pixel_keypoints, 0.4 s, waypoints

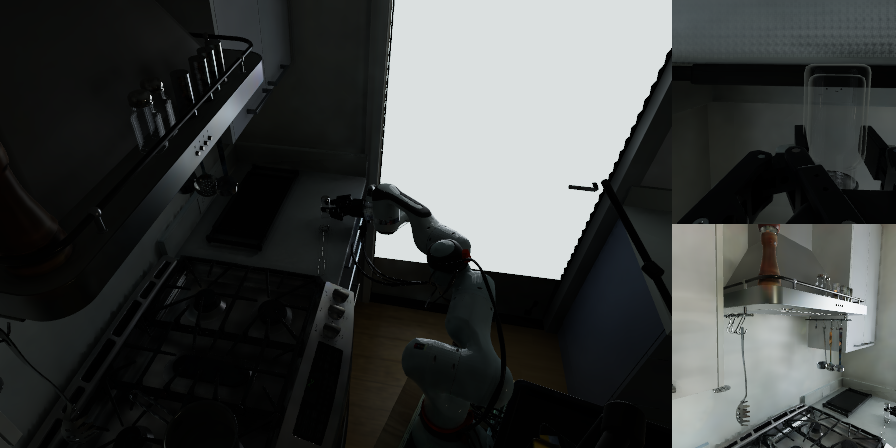R -42 -71 1814, -94 -7 33, -30 64 -71, 43. Camera 1205, 0 -75 -66

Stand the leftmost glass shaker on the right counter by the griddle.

R520475504492469496490474512
